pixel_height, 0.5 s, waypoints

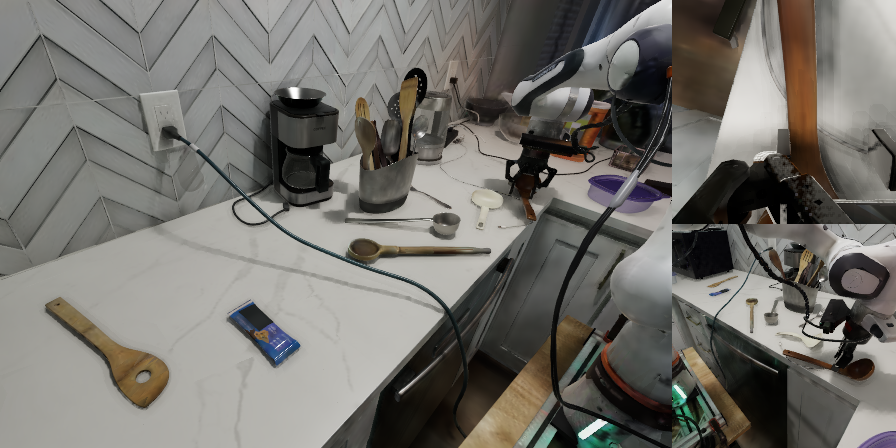R 605 449 918, -12 96 -24, -89 0 45, 50. Camera 468, 3 54 84, 100 -6 0

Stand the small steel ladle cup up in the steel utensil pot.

R523186046500502500501
